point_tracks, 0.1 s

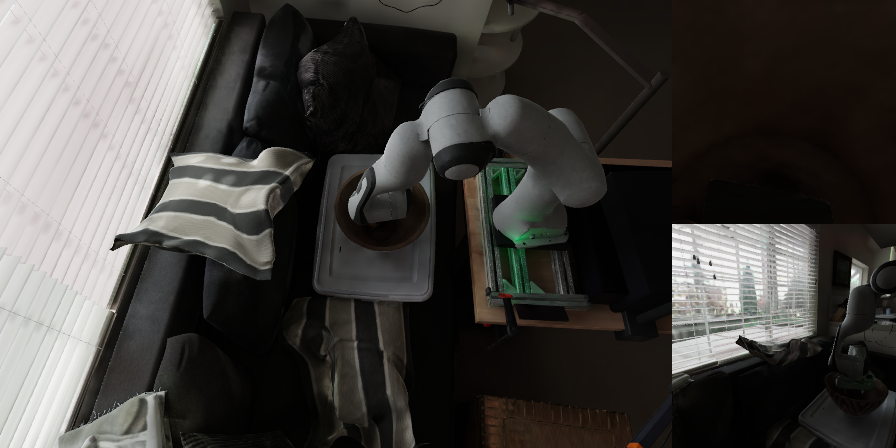R 154 -45 1481, 1 45 89, 90 -40 19, 64. Camera 1547, -1 -45 -89
0: (383.8, 193.1, 1.374)
1: (370.0, 215.8, 1.473)
2: (391.5, 206.3, 1.489)

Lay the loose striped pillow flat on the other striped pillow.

0: (384.3, 191.0, 1.362)
1: (370.2, 214.0, 1.461)
2: (392.1, 204.3, 1.477)
